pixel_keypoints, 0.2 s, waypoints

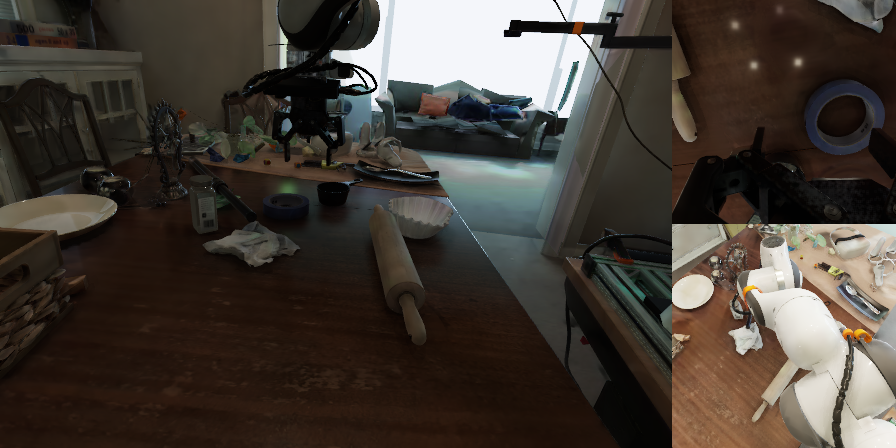R -60 -128 779, -5 91 41, -98 -13 17, 88. Camera 326, 6 -91 -41

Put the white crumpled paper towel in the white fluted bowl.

R458326384485424410431422372
